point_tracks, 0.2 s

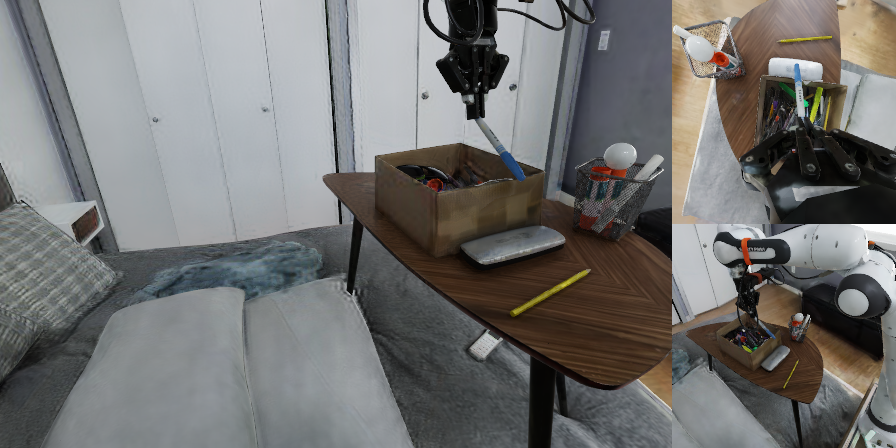R 224 -181 643, 11 98 19, -90 18 -40, 7. Camera 319, -5 -91 -42
0: (472.3, 31.2, 0.621)
1: (482.0, 110.5, 0.649)
2: (469.1, 111.6, 0.638)

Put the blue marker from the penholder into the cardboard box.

0: (436.5, 29.7, 0.657)
1: (448.9, 104.1, 0.678)
2: (438.6, 105.2, 0.672)
